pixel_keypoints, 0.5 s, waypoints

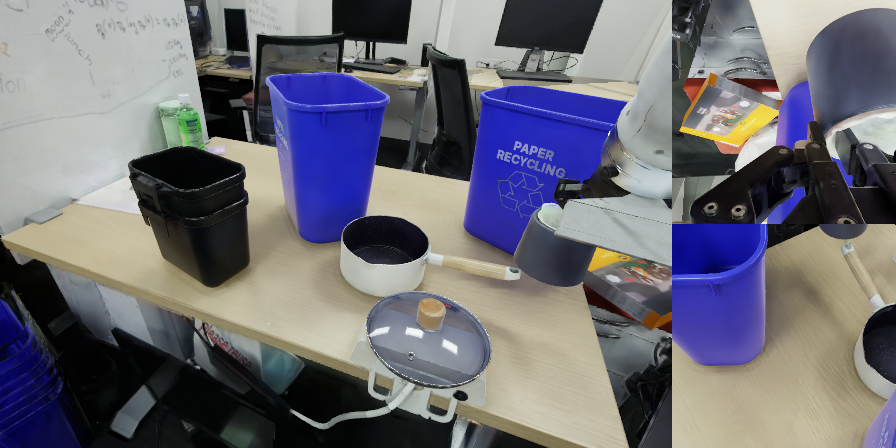R 355 6 483, 31 39 87, -84 -31 44, 17. Camera 459, 3 -84 -54

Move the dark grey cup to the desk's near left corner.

R809597416786642428767629419
